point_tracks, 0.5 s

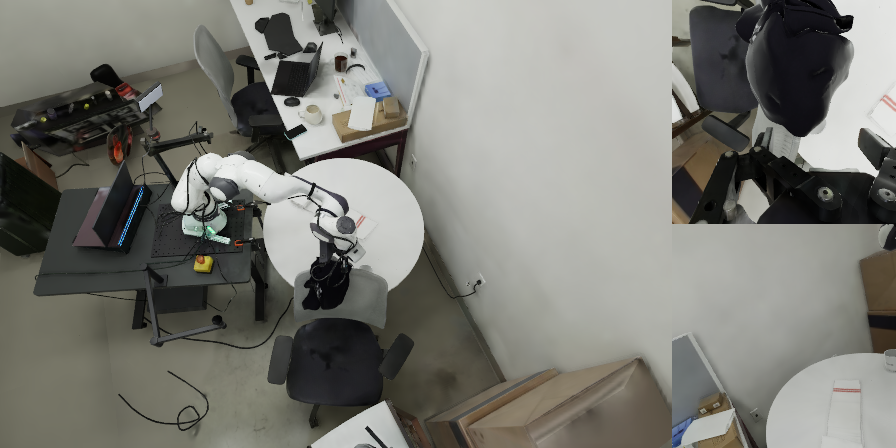R 33 157 1682, -1 45 89, -2 -89 45, 88. Camera 1971, 0 -45 -89
0: (344.5, 249.6, 1.575)
1: (344.1, 272.4, 1.657)
2: (343.4, 249.0, 1.706)

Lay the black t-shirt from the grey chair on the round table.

0: (341.1, 257.0, 1.614)
1: (340.1, 279.0, 1.696)
2: (341.3, 255.9, 1.745)
